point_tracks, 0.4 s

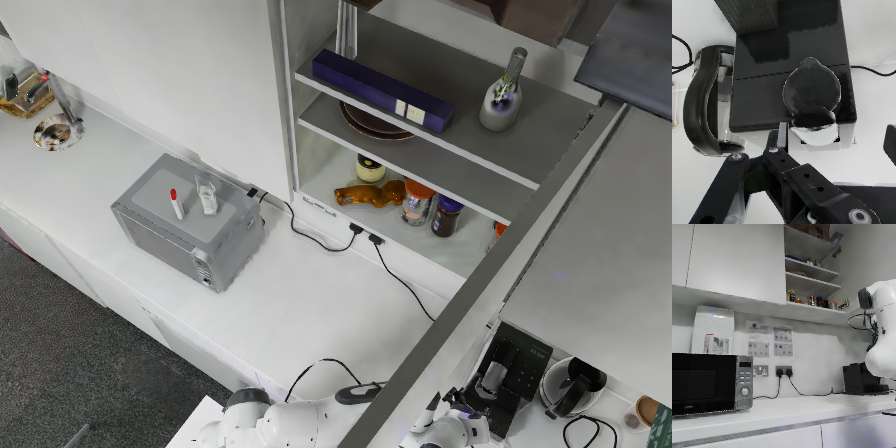R 391 497 1558, 50 -11 86, -71 -61 34, 73. Camera 1862, 1 -53 -85
0: (461.6, 418.0, 1.455)
1: (488.0, 412.6, 1.542)
2: (461.6, 388.7, 1.574)

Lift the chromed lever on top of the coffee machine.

0: (466.8, 415.6, 1.458)
1: (494.4, 409.6, 1.542)
2: (467.3, 386.3, 1.576)
